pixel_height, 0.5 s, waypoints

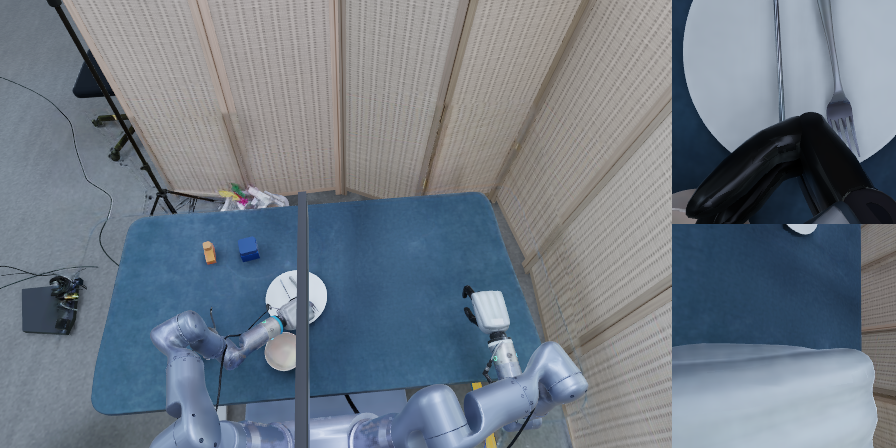R 349 1068 448, -49 75 43, -13 -56 82, 25, tips -13 100 106, -31 124 131, -29 79 78, -42 81 65, -57 77 56. L -133 1274 491, -7 98 16, 91 0 41, 2, tips 9 97 102, 29 106 138, 31 72 91, 42 74 73, 59 72 66. Camera 1301, -1 83 55, 100 1 0

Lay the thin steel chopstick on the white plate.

R465303232499499500505t501501499i500498500 L298316027500499500525t502498507i501507503
